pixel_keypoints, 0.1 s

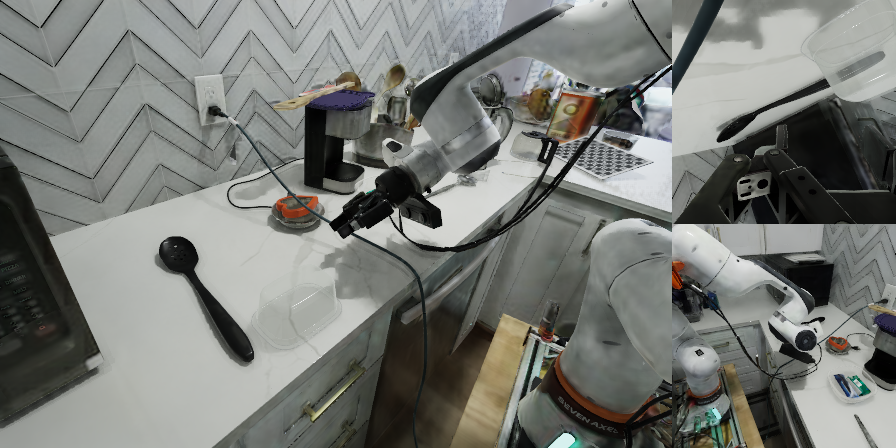R 6 10 673, -80 60 -9, 26 21 -94, 58. Camera 477, 6 -84 -54

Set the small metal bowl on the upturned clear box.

R557448522507493527505490582
